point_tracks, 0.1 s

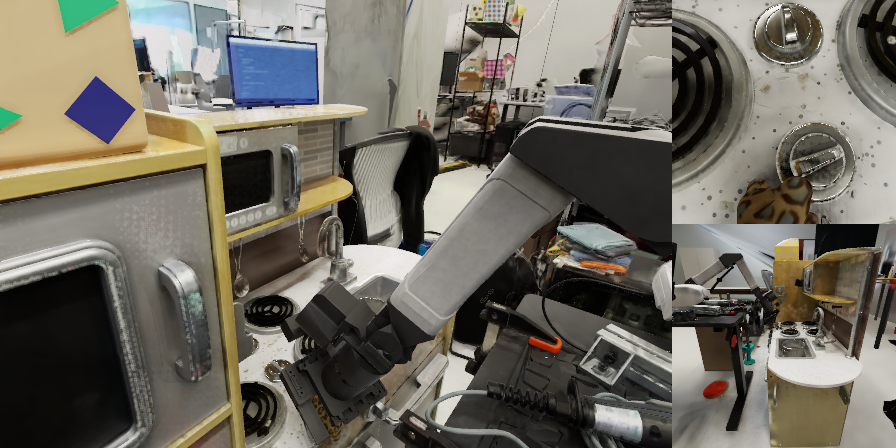R -3 296 552, -37 61 70, 77 -23 60, 74. Camera 562, 3 -93 -38
0: (369.2, 402.7, 0.468)
1: (308.4, 443.5, 0.524)
2: (357.6, 408.2, 0.581)

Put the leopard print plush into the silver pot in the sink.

0: (358.2, 397.6, 0.475)
1: (297.3, 434.0, 0.534)
2: (347.3, 401.6, 0.589)
